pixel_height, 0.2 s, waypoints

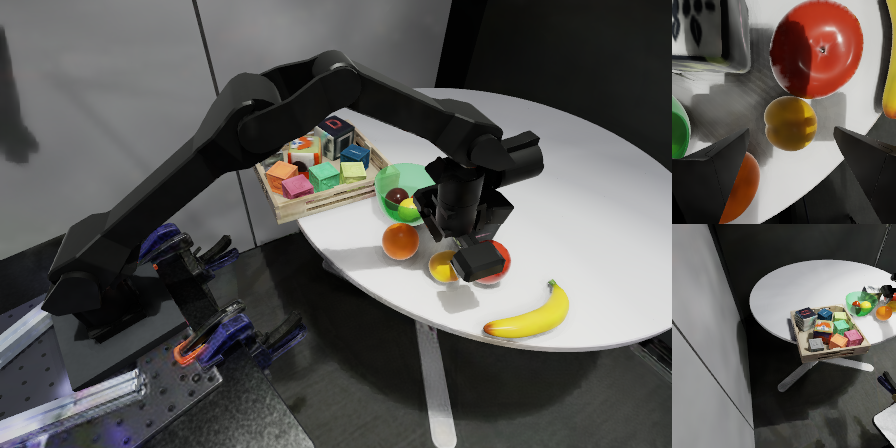R 199 441 372, 16 99 5, 25 0 -97, 80. Camera 501, 0 70 71, 100 0 0

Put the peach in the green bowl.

R447260044500500500501
